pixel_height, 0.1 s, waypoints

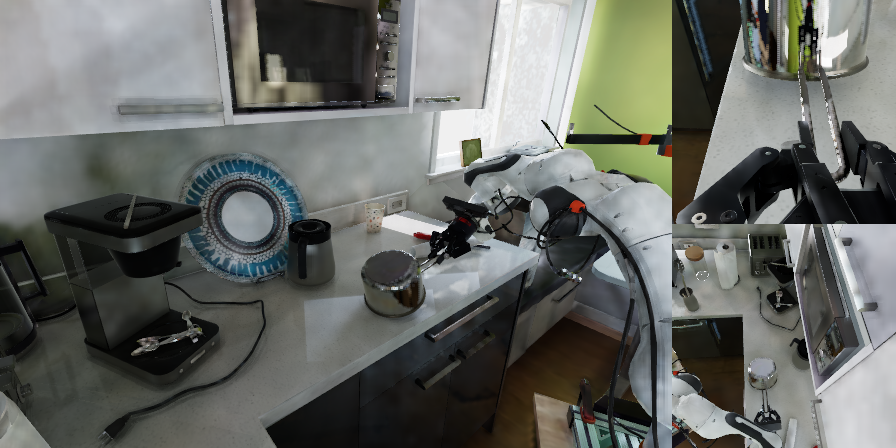R 303 478 946, -69 47 -55, -62 0 78, 28. Camera 561, 0 36 93, 100 0 0

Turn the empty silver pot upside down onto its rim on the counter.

R434263062495497505472
